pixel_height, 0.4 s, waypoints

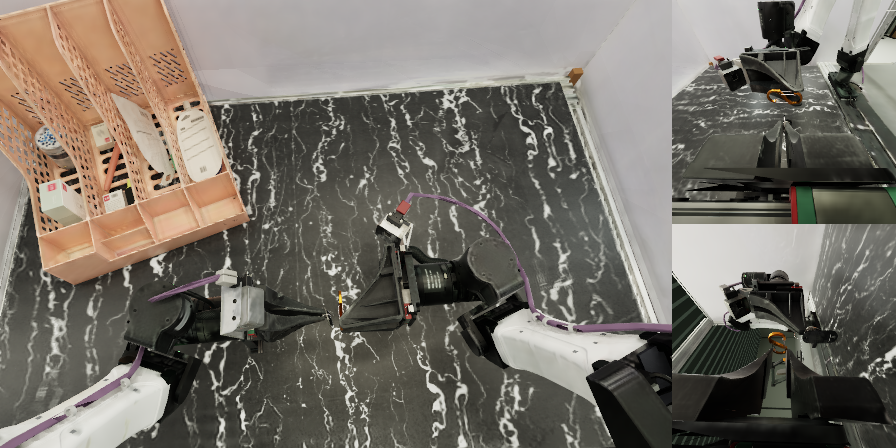R 15 571 105, -100 1 -8, 1 100 -3, 21. L -30 594 111, 100 0 9, 9 -1 -100, 1. Camera 750, 0 92 38, 100 0 0

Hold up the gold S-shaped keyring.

R349315180501501499479 L319313158499499501499
